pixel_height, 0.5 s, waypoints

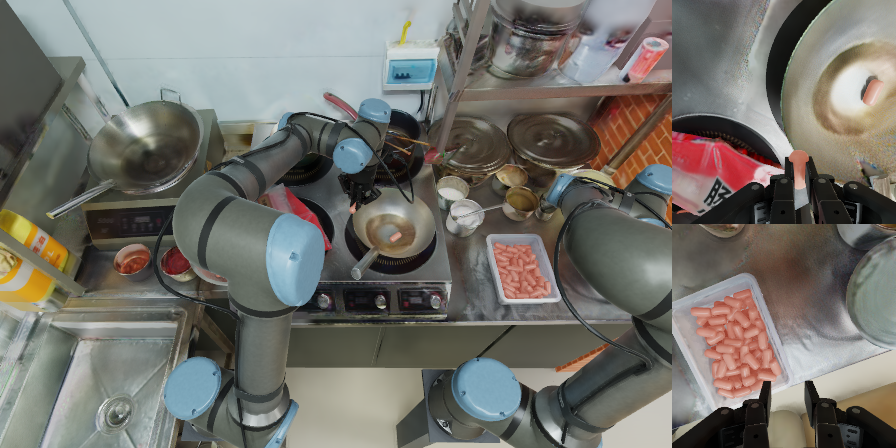R 674 948 523, 0 100 -1, 94 0 -35, 35. L 42 896 656, -10 98 -14, 80 0 -60, 13. Camera 1183, -1 84 55, 100 2 0

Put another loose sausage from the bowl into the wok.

R584252235500500500499 L385226183500500500499
